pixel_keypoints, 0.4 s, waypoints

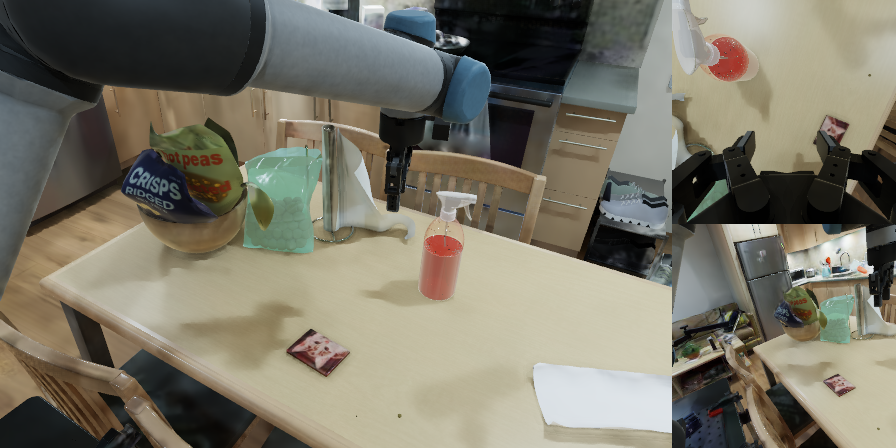R 108 -52 876, -1 84 54, -26 52 -82, 62. Camera 719, 1 -84 -54

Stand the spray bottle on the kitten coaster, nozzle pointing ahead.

R613339571606416563603444568
